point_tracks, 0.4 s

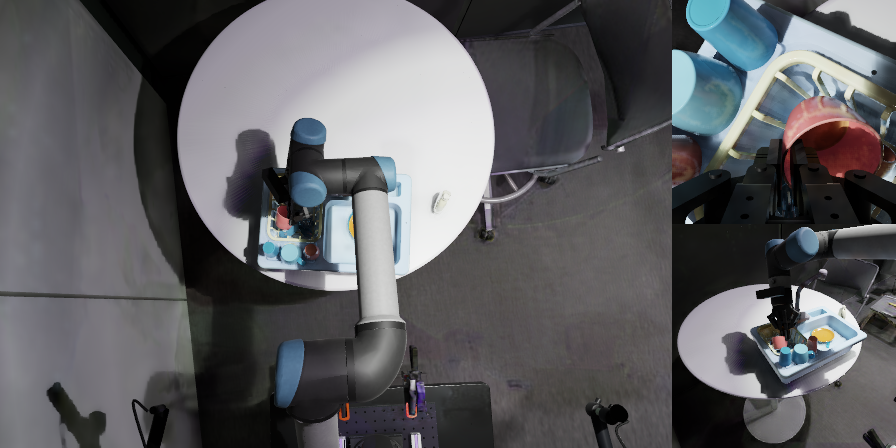R -111 -16 1363, -19 64 75, -49 -72 49, 6. Camera 1475, 0 -15 -99
0: (298.8, 185.4, 1.273)
1: (294.8, 221.4, 1.357)
2: (290.2, 214.2, 1.369)

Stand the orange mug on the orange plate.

0: (298.7, 185.0, 1.268)
1: (294.1, 220.2, 1.354)
2: (290.6, 214.5, 1.363)
